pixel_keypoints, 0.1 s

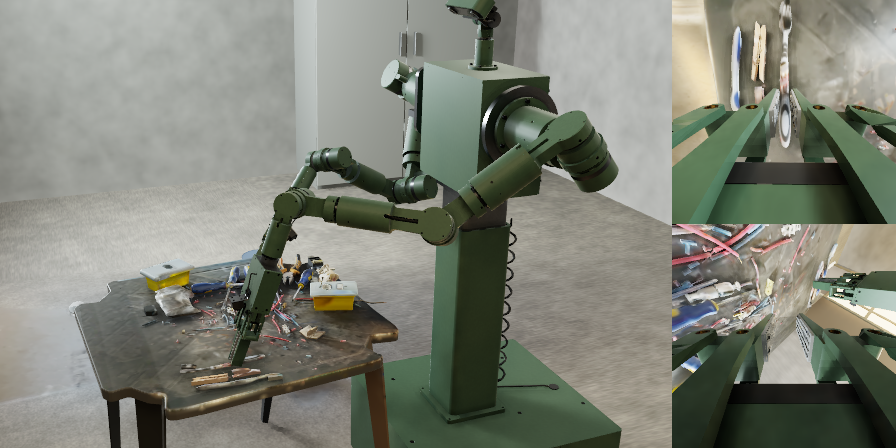R -193 100 1889, -40 77 -49, 23 -43 -87, 27. L -209 279 1661, -33 92 21, -34 -32 88, 14. Camera 860, 0 -94 -34

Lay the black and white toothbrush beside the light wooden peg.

R442505500419569502422556498 L419622501400694499404703502
